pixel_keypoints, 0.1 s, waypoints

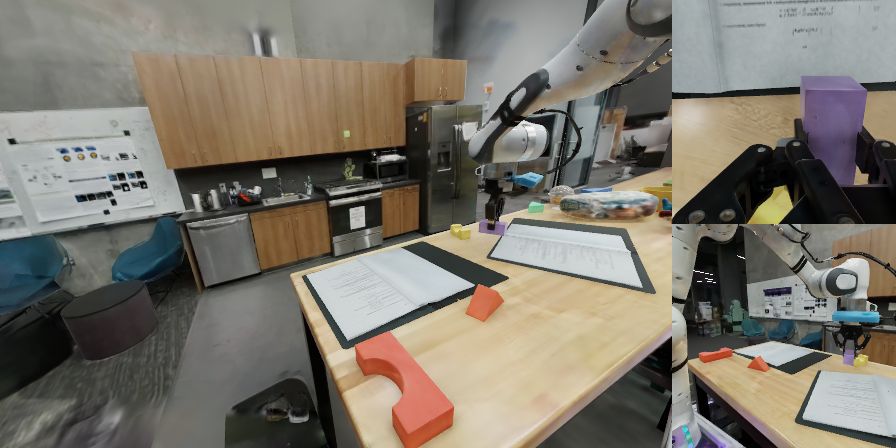R 541 5 791, 8 95 29, -73 25 -64, 31. Camera 369, -10 -95 -30

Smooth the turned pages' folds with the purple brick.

R656451441653503432650506458
